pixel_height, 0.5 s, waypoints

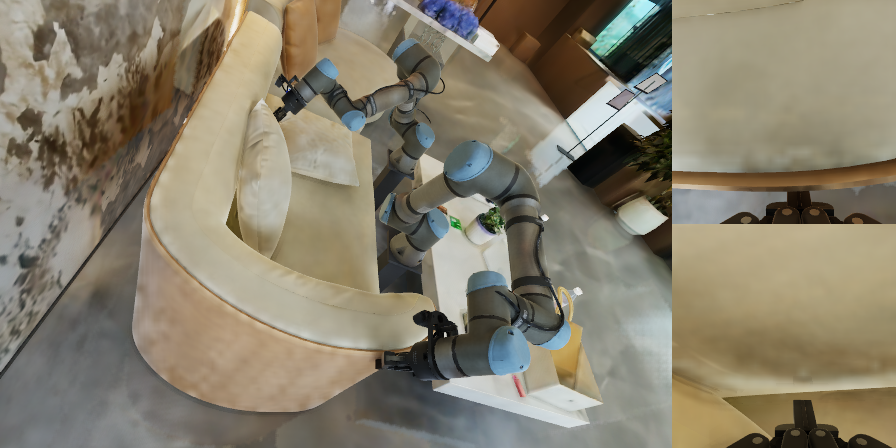R 80 750 1063, -46 82 -34, 7 42 90, 0. L 451 686 276, -24 95 19, 97 23 8, 0. Camera 1328, 33 68 65, 90 -44 0

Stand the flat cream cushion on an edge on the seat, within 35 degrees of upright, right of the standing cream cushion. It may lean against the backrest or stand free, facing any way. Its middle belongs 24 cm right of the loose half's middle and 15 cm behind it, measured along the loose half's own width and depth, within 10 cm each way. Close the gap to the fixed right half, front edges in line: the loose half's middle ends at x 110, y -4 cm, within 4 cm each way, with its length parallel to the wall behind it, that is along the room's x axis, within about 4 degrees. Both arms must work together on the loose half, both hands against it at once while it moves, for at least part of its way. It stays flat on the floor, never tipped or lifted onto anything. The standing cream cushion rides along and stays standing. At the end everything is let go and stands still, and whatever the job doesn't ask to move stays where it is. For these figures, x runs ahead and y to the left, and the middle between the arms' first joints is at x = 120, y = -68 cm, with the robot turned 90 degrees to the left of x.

R263128578500500500501 L381363642500500500499
